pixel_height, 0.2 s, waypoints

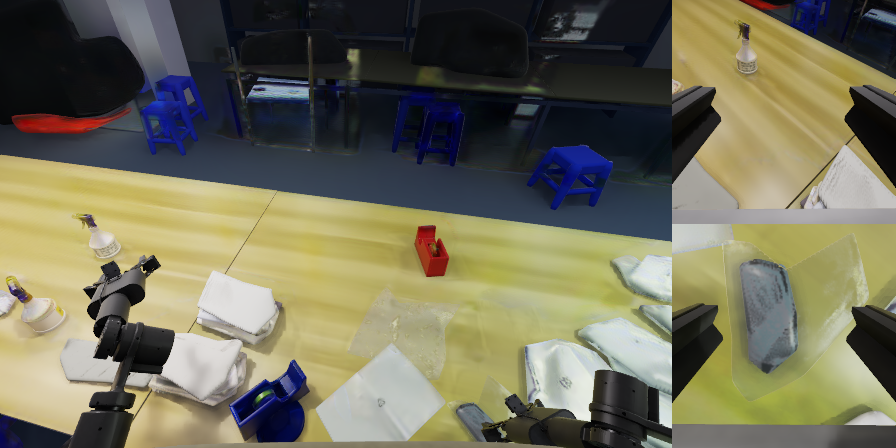R 380 835 264, -1 92 39, 92 -14 36, 75. L -525 598 526, -48 40 78, 82 -11 56, 76. Base. Camera 962, -1 66 75, 100 1 0

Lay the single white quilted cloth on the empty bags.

R502419127500500500503 L126268364500500500501 B502504488
